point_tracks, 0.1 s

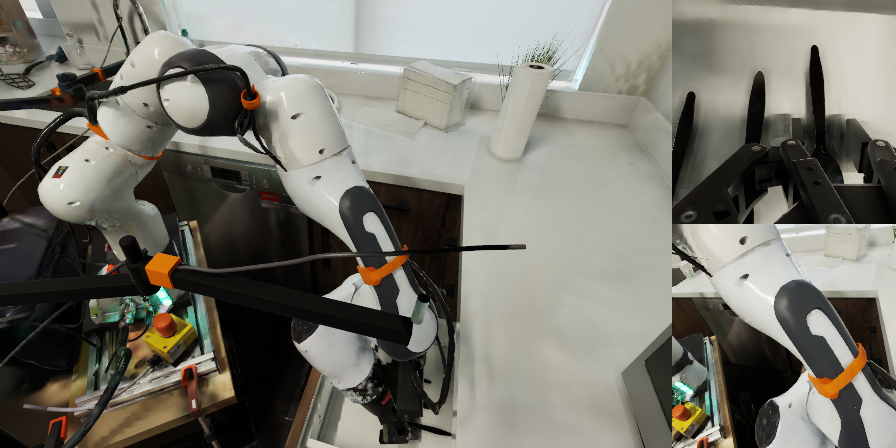R 147 384 699, 56 70 44, -21 64 -74, 35. Camera 615, 0 -76 -65
0: (380.4, 393.4, 0.646)
1: (413.0, 409.3, 0.720)
2: (411.5, 439.5, 0.679)

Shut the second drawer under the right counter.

0: (381.9, 393.1, 0.643)
1: (414.9, 409.5, 0.716)
2: (413.6, 439.6, 0.675)
